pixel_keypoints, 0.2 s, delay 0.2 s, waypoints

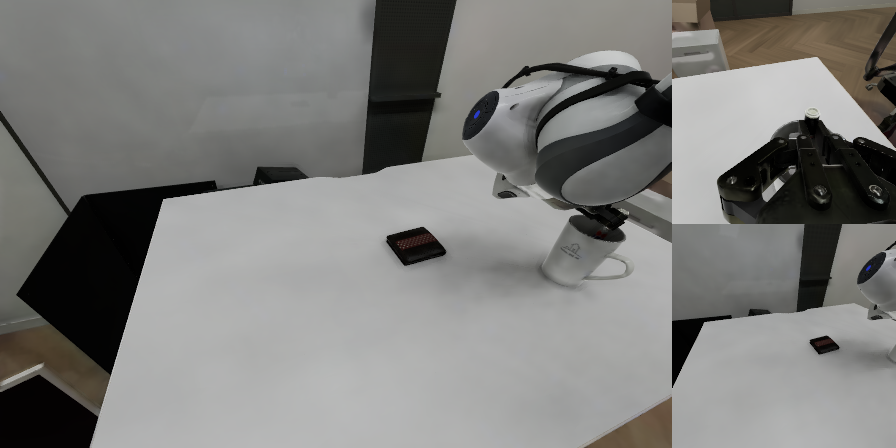R 489 -7 483, 85 42 31, 1 58 -81, 14. Camera 427, 2 -79 -61

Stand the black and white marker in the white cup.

R727453516762491503770502529
